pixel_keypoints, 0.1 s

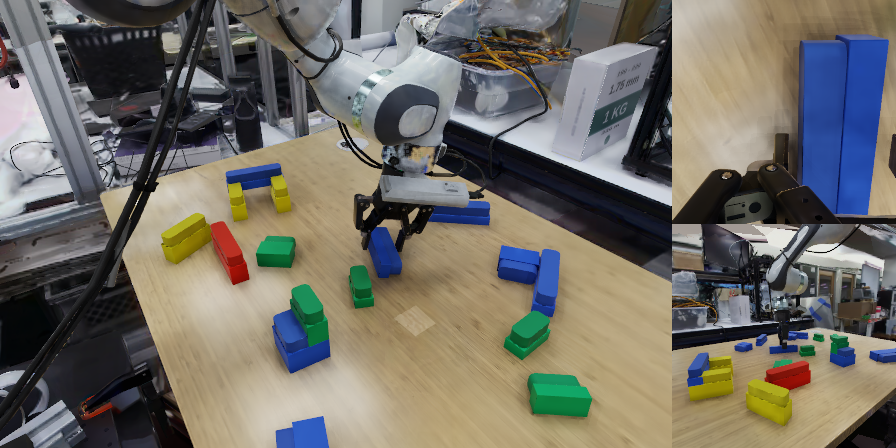R 85 38 806, -18 83 53, -97 -8 -22, 61. Camera 512, -5 -83 -56

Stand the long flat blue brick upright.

R562446499564533498526528499
